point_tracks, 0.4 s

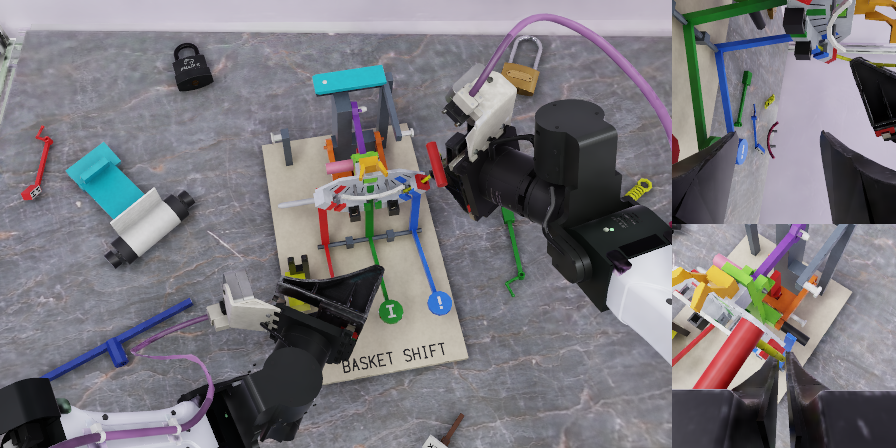R 118 -65 754, -63 -39 67, 71 -65 27, 5. L 32 73 768, 35 -74 57, 16 -55 -82, 60. Camera 868, -1 -42 -91
0: (525.7, 207.2, 0.673)
1: (432.4, 174.4, 0.750)
2: (446.8, 160.7, 0.757)
10: (326.6, 377.1, 0.699)
11: (370.5, 269.7, 0.735)
12: (356.9, 302.2, 0.800)

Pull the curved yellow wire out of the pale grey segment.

0: (533.7, 198.9, 0.661)
1: (443.3, 157.6, 0.738)
2: (455.7, 146.2, 0.742)
10: (326.7, 377.0, 0.699)
11: (370.4, 269.5, 0.735)
12: (357.0, 302.1, 0.800)
